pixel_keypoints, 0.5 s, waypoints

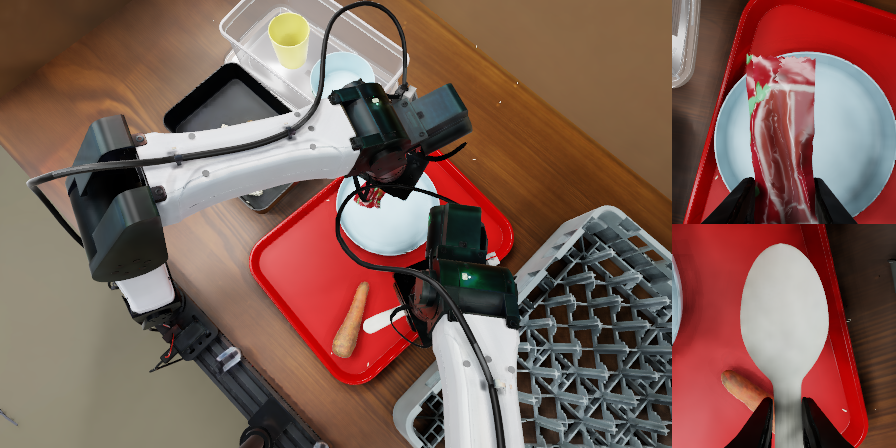R 120 117 648, -2 21 98, 37 91 -19, 16. L 80 -84 673, 16 0 99, 84 52 -14, 28. Camera 772, 1 -27 -96

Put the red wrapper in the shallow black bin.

R593548536558551523558581523 L491358511516395510493371509
